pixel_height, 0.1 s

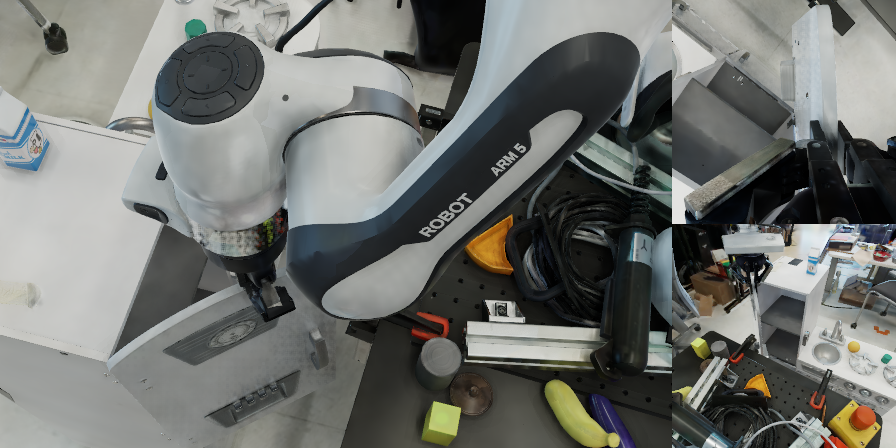R -77 741 288, 1 100 0, 45 0 -90, 12. Camera 780, 0 90 43, 100 0 0

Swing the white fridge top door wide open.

R260306038500515501488
